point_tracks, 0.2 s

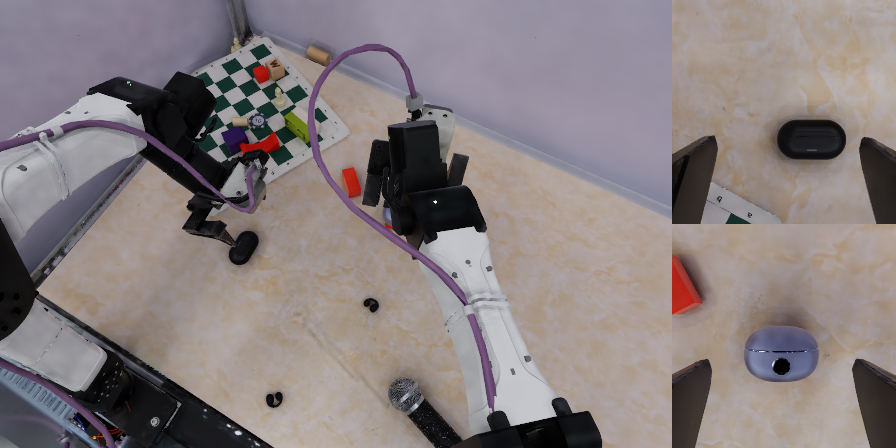R 118 -52 712, 14 -31 94, 98 19 -8, 87. L -144 -11 691, 63 54 55, -43 84 -33, 86. Camera 753, 1 -40 -92
0: (409.1, 213.9, 0.599)
1: (375.8, 186.9, 0.716)
2: (439.8, 198.6, 0.708)
10: (184.4, 171.3, 0.625)
11: (229.0, 245.3, 0.674)
12: (262.2, 190.2, 0.709)

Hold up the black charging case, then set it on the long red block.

0: (410.7, 213.9, 0.591)
1: (376.8, 186.4, 0.708)
2: (441.6, 198.3, 0.699)
10: (169.6, 176.7, 0.651)
11: (211.6, 249.6, 0.695)
12: (246.0, 197.2, 0.735)
